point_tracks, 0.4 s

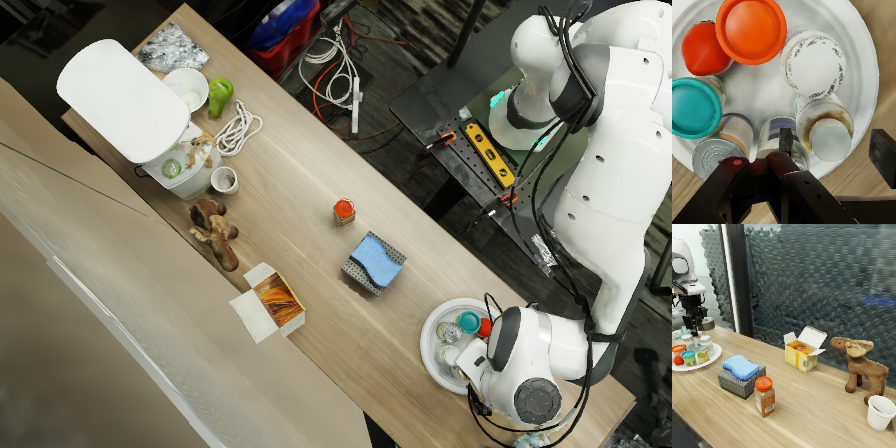R 289 318 1023, 0 19 98, -4 98 -19, 51. Camera 1165, 0 -19 -98
0: (488.8, 380.5, 0.905)
1: (471.2, 355.7, 1.030)
2: (471.5, 390.3, 1.017)

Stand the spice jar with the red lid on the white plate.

0: (485.2, 370.5, 0.872)
1: (466.9, 342.3, 0.998)
2: (468.4, 386.1, 0.981)
